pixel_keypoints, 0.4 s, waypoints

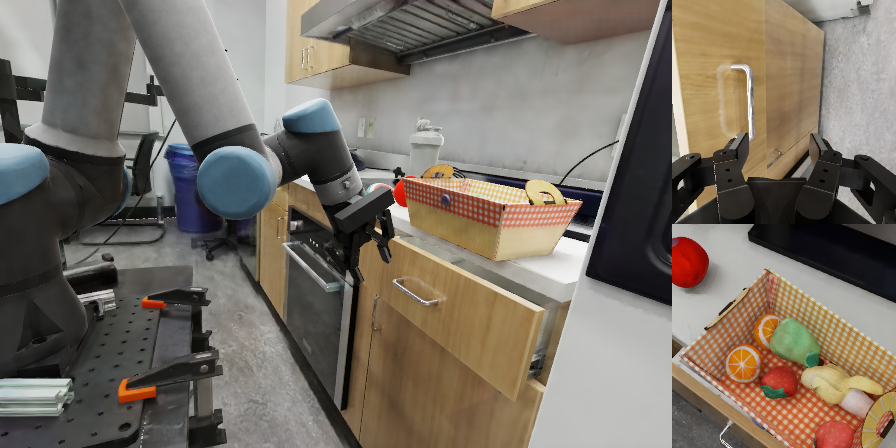R 66 76 609, 37 81 46, -81 52 -27, 55. Camera 175, 7 -96 -26

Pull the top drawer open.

R528501517564562515533595515
